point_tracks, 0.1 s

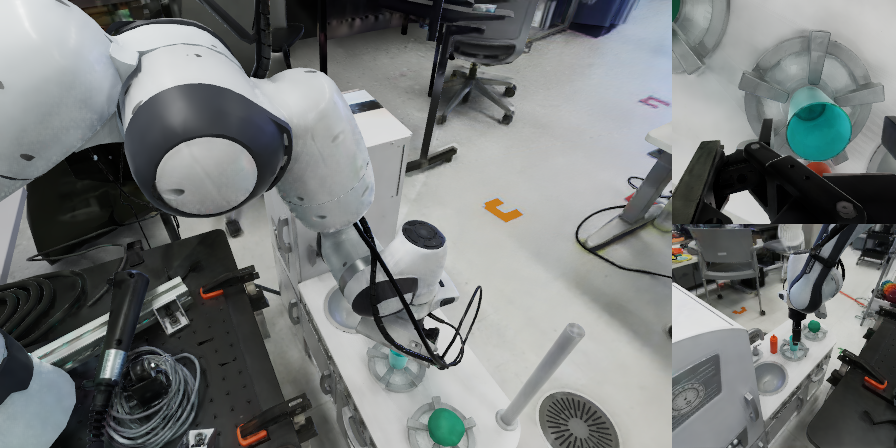R 132 261 850, -2 72 70, -88 -35 34, 79. Camera 865, 0 -72 -70
0: (405.7, 314.8, 0.767)
1: (420.1, 357.0, 0.834)
2: (376.8, 336.1, 0.867)

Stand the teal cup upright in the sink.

0: (405.7, 321.1, 0.790)
1: (420.4, 361.8, 0.856)
2: (377.8, 341.4, 0.890)
